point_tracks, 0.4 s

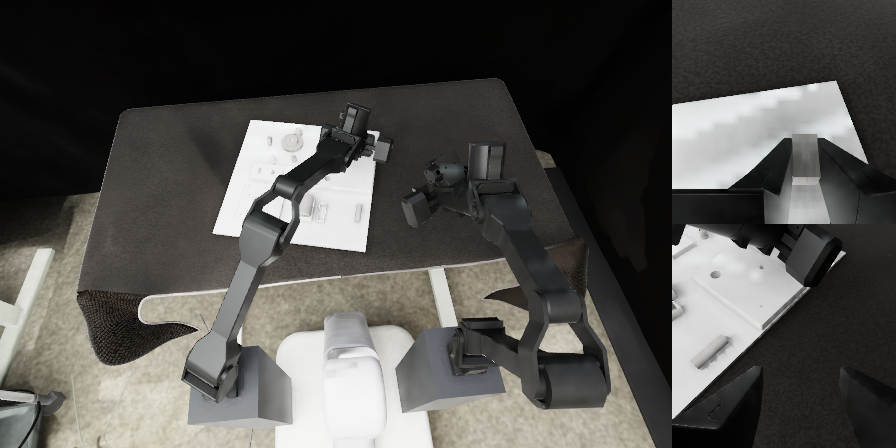R 189 -79 811, -38 -25 89, 85 -47 23, 38. L 68 -229 1036, 26 -34 90, 95 26 -18, 10. Camera 841, -2 -49 -87
0: (462.7, 197.5, 0.705)
1: (413.5, 193.0, 0.805)
2: (435.2, 180.8, 0.818)
10: (351.2, 146.9, 0.928)
11: (366.3, 141.1, 1.034)
12: (355.9, 138.7, 1.039)

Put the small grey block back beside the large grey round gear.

0: (462.7, 197.5, 0.705)
1: (413.4, 193.0, 0.804)
2: (435.4, 180.7, 0.818)
10: (356.3, 146.9, 0.936)
11: (369.2, 140.5, 1.042)
12: (362.2, 138.9, 1.045)
